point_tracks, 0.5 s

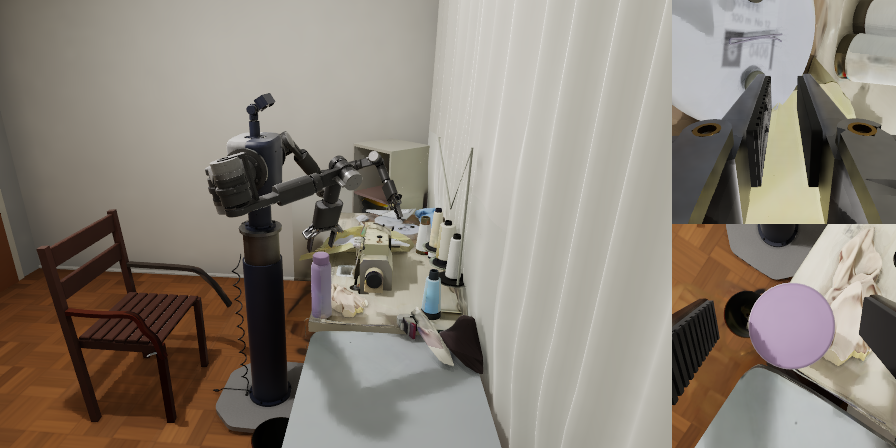R -55 81 1495, -18 76 63, 87 -17 46, 73. L 331 -43 2289, 29 89 -36, 29 -44 -85, 15. Camera 849, 0 -94 -34
0: (325.7, 220.9, 1.420)
1: (307.4, 250.4, 1.474)
2: (331.7, 245.3, 1.517)
10: (392.0, 195.7, 2.332)
11: (401.0, 214.1, 2.274)
12: (398.3, 217.2, 2.304)

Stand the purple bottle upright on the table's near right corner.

0: (325.8, 219.9, 1.419)
1: (307.3, 249.5, 1.473)
2: (332.1, 244.2, 1.516)
10: (391.9, 195.8, 2.333)
11: (401.0, 214.1, 2.274)
12: (398.2, 217.3, 2.304)
